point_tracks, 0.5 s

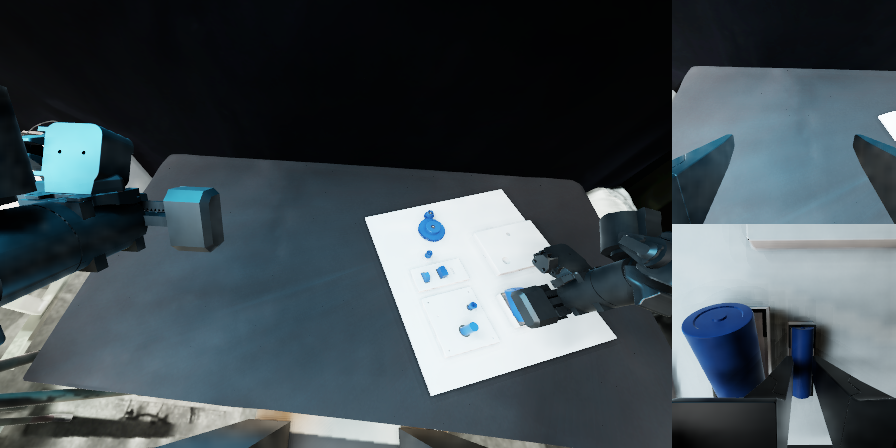R 399 158 504, -2 46 89, 97 -20 12, 11. L -206 -29 328, 6 -30 95, 100 5 -4, 85. Camera 541, 0 -55 -84
0: (596.8, 290.8, 0.398)
1: (533.7, 306.9, 0.503)
2: (547.5, 303.1, 0.506)
10: (77.6, 232.9, 0.213)
11: (213.9, 203.6, 0.325)
12: (133.3, 199.5, 0.330)

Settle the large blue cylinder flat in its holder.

0: (598.6, 290.7, 0.397)
1: (531.4, 307.7, 0.501)
2: (552.0, 302.1, 0.506)
10: (77.5, 233.0, 0.213)
11: (214.0, 203.6, 0.325)
12: (132.9, 199.5, 0.330)
